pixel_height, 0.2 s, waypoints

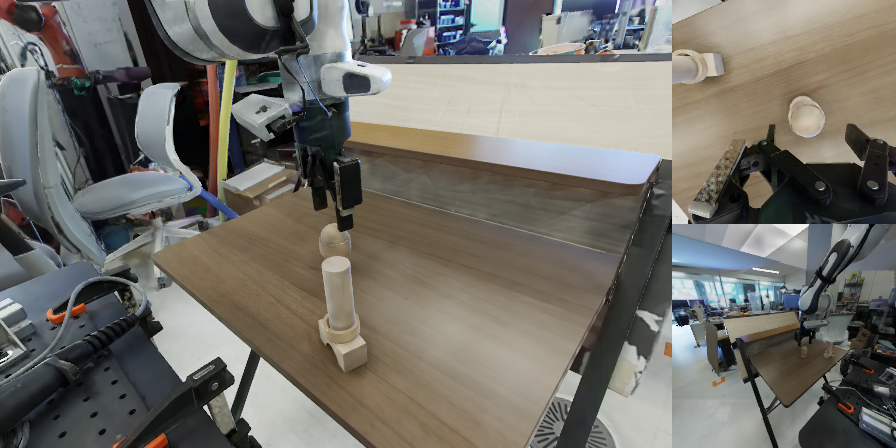R -28 235 483, 0 100 0, -44 0 90, 80. Camera 326, -4 45 89, 100 9 0

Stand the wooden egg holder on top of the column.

R335240054500500501501
